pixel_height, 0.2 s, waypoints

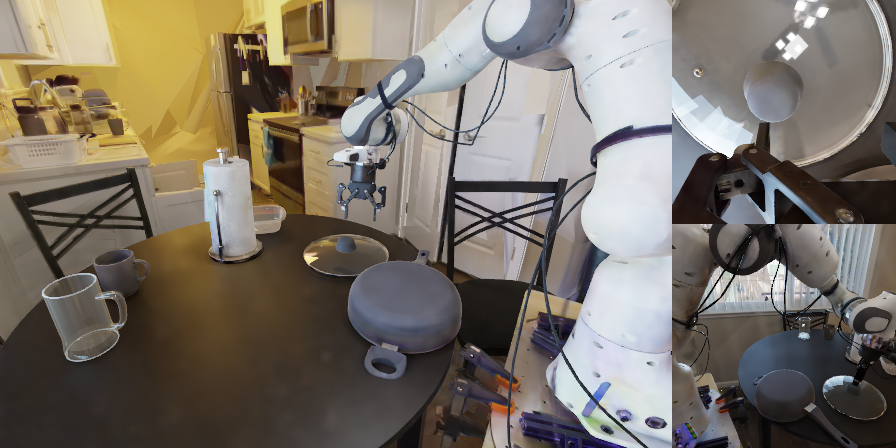R 69 401 933, -5 99 -14, 98 2 -20, 82. Camera 527, 0 41 91, 100 1 0

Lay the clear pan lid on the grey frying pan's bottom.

R356221120505498497499
